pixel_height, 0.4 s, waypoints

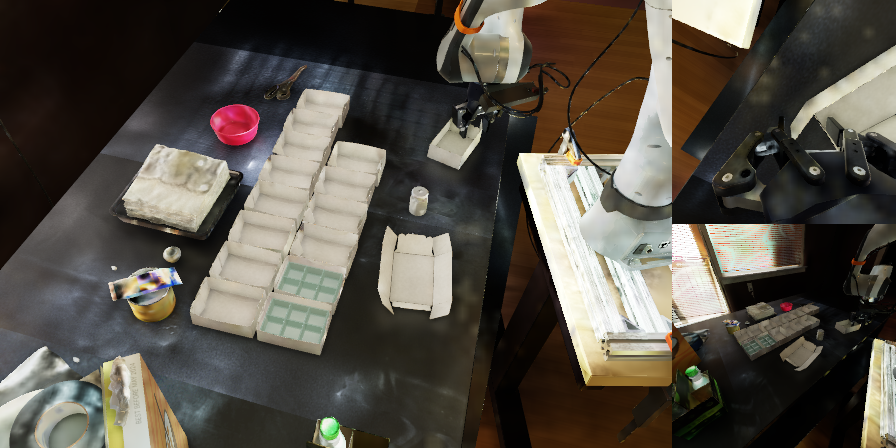R 347 902 1082, 2 100 1, -93 2 -36, 59. Camera 916, 0 76 65, 100 0 0

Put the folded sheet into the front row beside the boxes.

R470129021498457501457
